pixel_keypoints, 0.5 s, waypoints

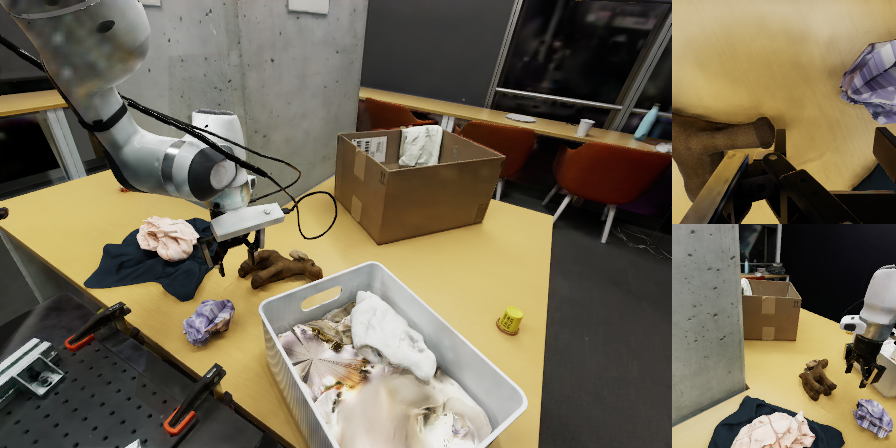R -226 98 746, -5 85 52, -80 28 -53, 67. Camera 619, 7 -85 -53

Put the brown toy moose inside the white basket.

R434462639449513632420533623
